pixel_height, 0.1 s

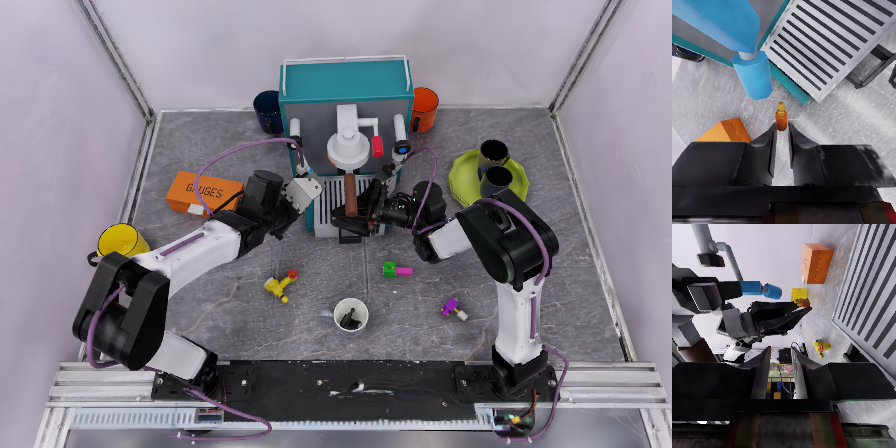R -16 812 479, -97 0 25, 0 100 -1, 32. L -133 862 511, 33 69 64, 66 32 -68, 15. Camera 952, -2 87 49, 100 2 0

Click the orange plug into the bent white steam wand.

R338215140500500500501 L285206112512494495485
